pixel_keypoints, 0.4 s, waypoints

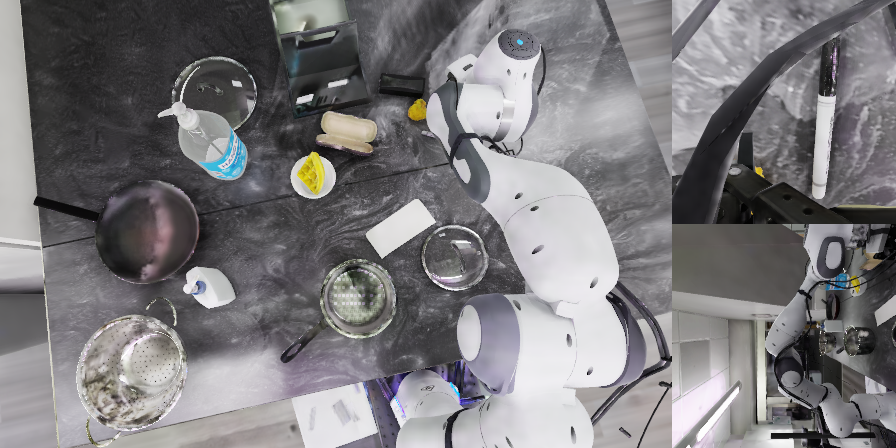R 302 -242 918, 1 16 99, -24 96 -15, 90. Camera 935, -2 -15 -99

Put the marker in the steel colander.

R629334519616347513611384520
